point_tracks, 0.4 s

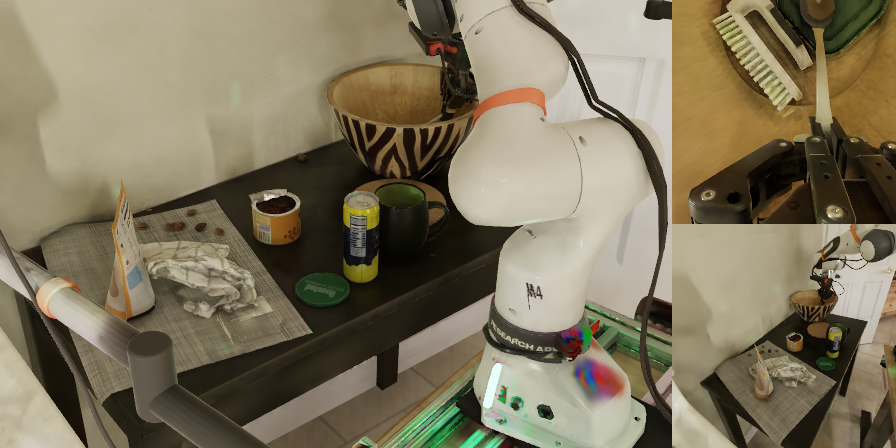R 222 -217 1806, -17 86 48, -15 -50 85, 9. Camera 855, 0 -85 -52
0: (460.4, 59.2, 1.749)
1: (448.4, 118.8, 1.794)
2: (444.7, 113.1, 1.819)

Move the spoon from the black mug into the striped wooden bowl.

0: (461.3, 60.4, 1.749)
1: (449.0, 118.8, 1.800)
2: (446.2, 114.6, 1.817)
